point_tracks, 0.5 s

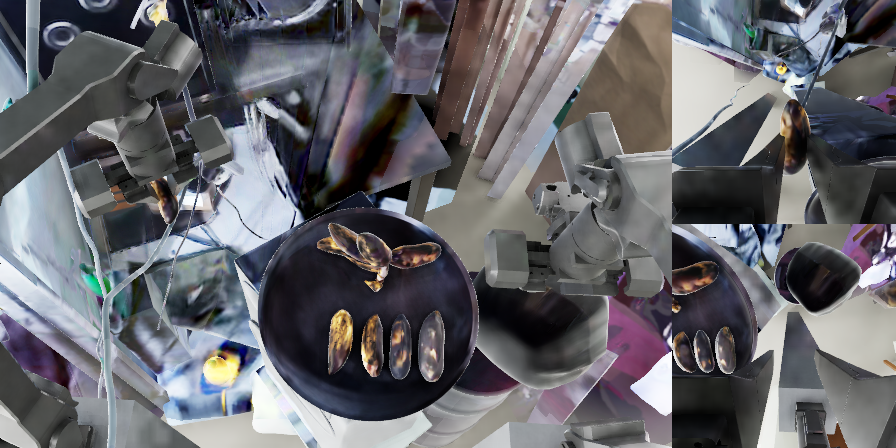R 255 75 740, -5 44 90, 100 7 2, 38. L -222 -39 797, -6 43 90, 88 -41 25, 17. Camera 810, 0 -46 -89
0: (590.2, 245.4, 0.633)
1: (524.7, 285.0, 0.739)
2: (572.3, 288.1, 0.741)
10: (143.8, 142.9, 0.689)
11: (177.8, 188.1, 0.802)
12: (150.6, 199.5, 0.793)

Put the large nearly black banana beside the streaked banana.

10: (215.5, 183.7, 0.684)
11: (240.8, 225.7, 0.795)
12: (212.8, 232.7, 0.789)
